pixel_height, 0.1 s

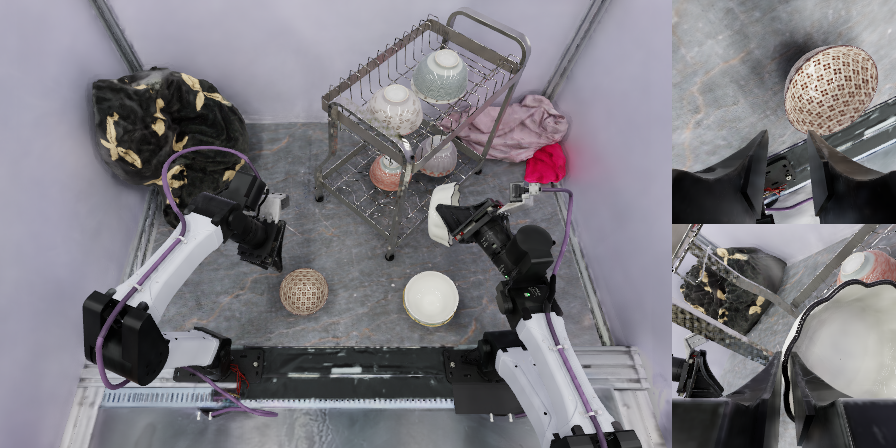R 204 704 438, -46 1 89, 63 70 33, 6. L -169 821 370, 33 93 14, 90 -27 -33, 31. Camera 954, -3 87 50, 100 3 0

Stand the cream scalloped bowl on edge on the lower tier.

R457185269497516518494 L272264132500500500501
